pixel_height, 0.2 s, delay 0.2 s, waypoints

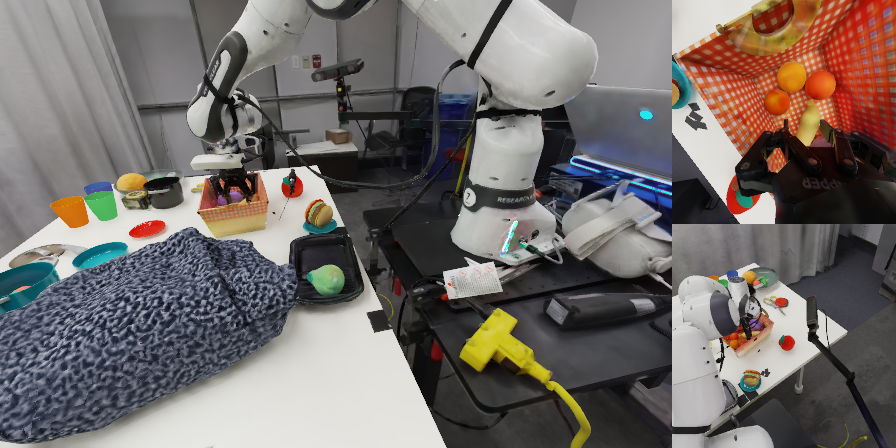R -312 374 833, 2 100 1, -100 2 9, 58. Camera 418, -2 48 88, 100 3 0

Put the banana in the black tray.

R238209024500500502499
